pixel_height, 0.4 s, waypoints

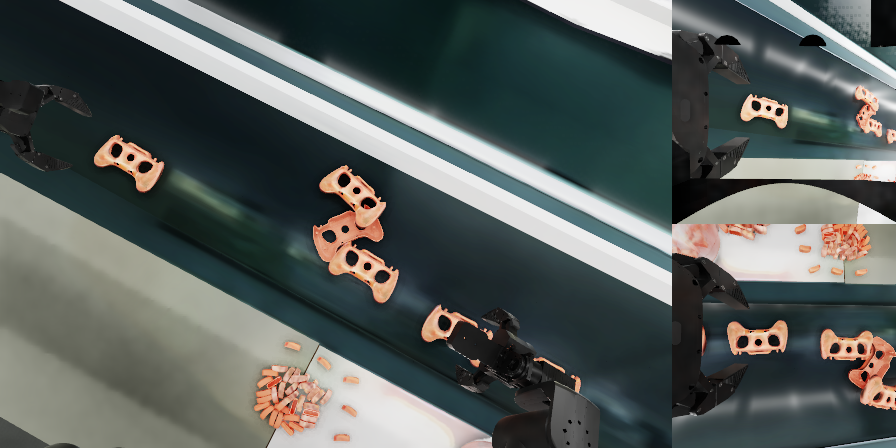R 270 995 -95, -13 99 8, 50 0 86, 102. L -510 951 305, 39 91 -11, -29 1 -96, 102. Camera 1050, 0 99 14, 100 0 0

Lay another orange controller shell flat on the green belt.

R447326066497500496499 L083142099500500500499
